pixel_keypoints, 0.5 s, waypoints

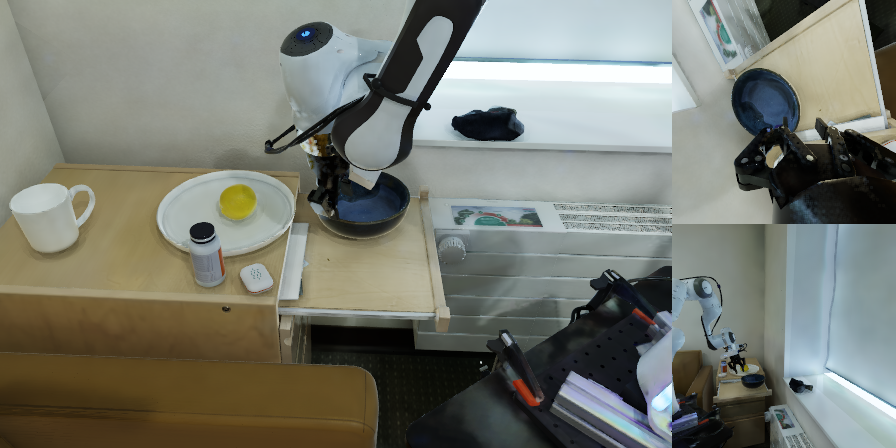R 8 -37 925, 13 57 81, -44 77 -47, 50. Camera 829, 0 -77 -64

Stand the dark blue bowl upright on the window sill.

R499437552515478545500517549
